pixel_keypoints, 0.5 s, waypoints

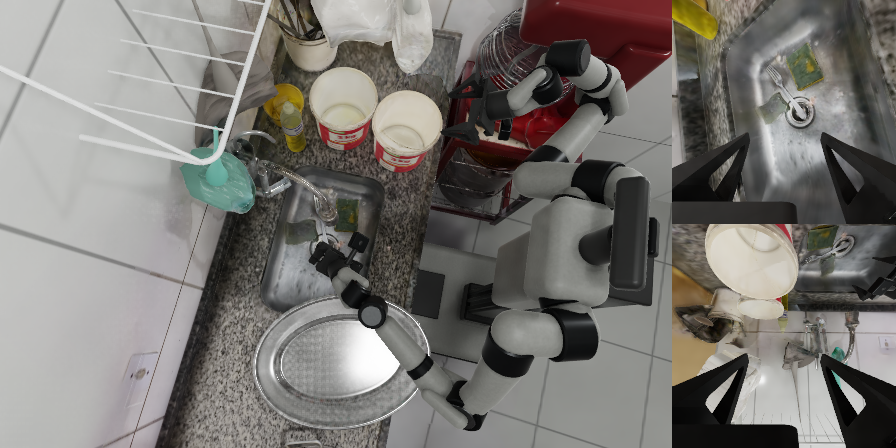R 248 -240 926, -75 -2 66, -23 94 -23, 89. L -10 81 1168, -18 -38 91, 80 49 36, 89. Camera 1197, -1 -25 -97

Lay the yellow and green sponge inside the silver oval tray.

L510514620529498596493495632
